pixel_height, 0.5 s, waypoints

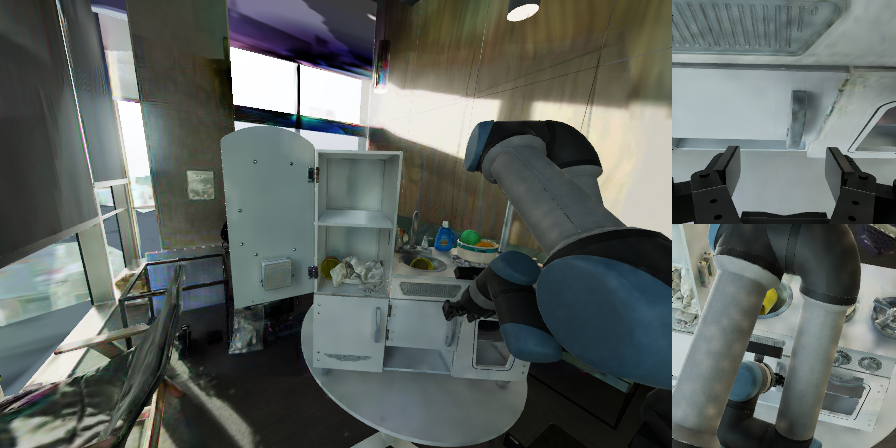R 381 410 593, 3 81 58, 100 0 -6, 55. Camera 765, 1 22 97, 100 -3 0

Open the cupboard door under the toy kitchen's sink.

R453328286499500500477
